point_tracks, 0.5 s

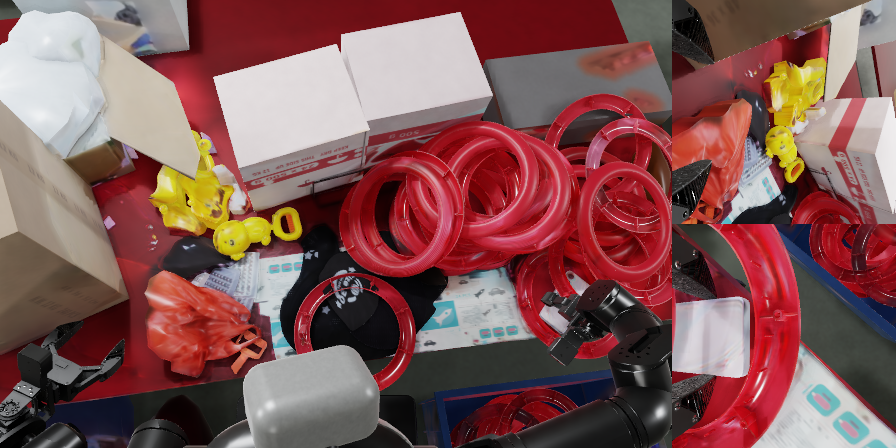R 572 227 1369, 5 14 99, -77 -63 13, 73. L -485 221 1126, 30 -51 81, 92 37 -10, 92. Camera 1384, 0 -35 -94
0: (577.7, 313.7, 1.251)
1: (574.0, 324.5, 1.363)
2: (544.3, 300.9, 1.375)
10: (65.8, 370.4, 1.029)
11: (129.5, 339.3, 1.120)
12: (82.6, 318.4, 1.131)

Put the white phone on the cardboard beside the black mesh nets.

0: (579.3, 309.6, 1.233)
1: (563.0, 318.9, 1.348)
2: (546.9, 305.0, 1.352)
